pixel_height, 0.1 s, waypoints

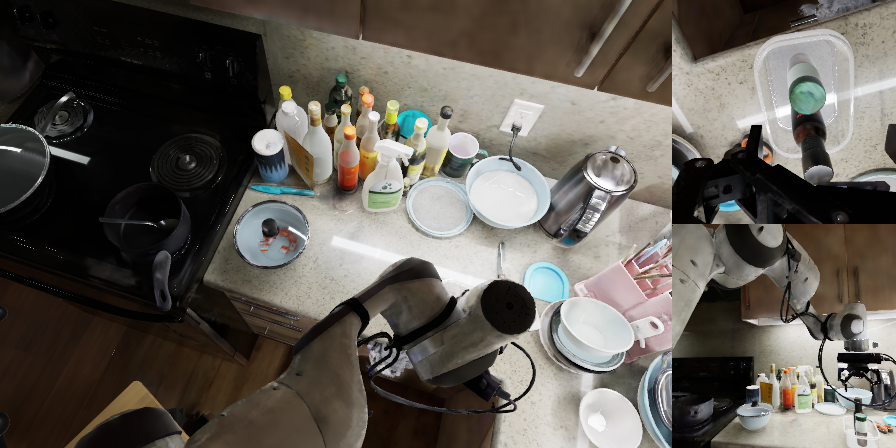R 247 861 200, 10 99 14, -82 0 57, 88. Camera 1011, 0 89 45, 100 0 0

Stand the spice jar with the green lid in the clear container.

done
